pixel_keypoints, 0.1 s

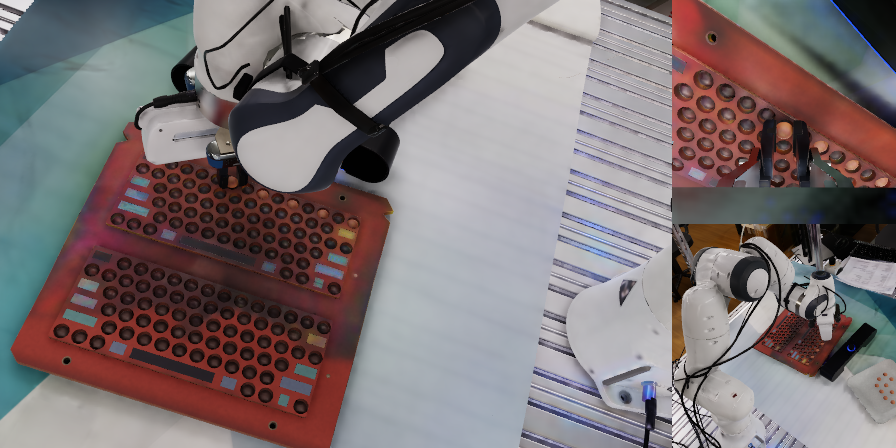R -130 -59 810, -18 48 86, 94 -19 30, 15. Camera 733, 18 -47 -87

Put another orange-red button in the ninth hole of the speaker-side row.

R402346505386436506409430504
